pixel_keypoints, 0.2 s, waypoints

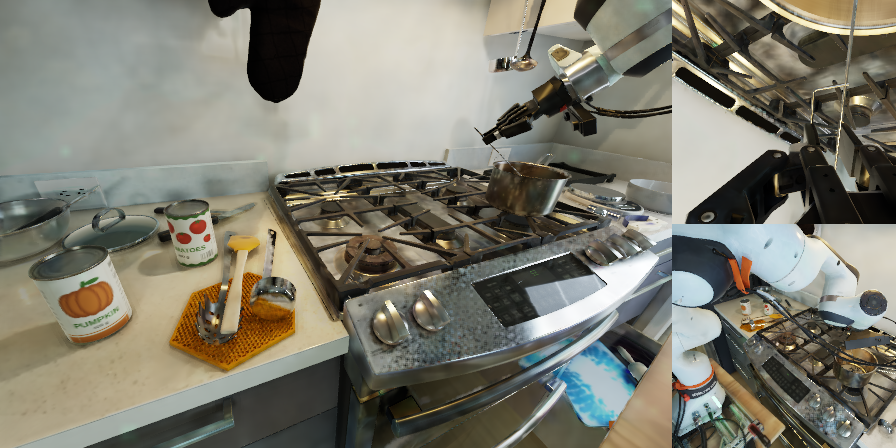R 388 -220 683, -64 43 64, -32 60 -73, 20. Camera 324, 4 -89 -46

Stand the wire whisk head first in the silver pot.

R704331511650372501649376524
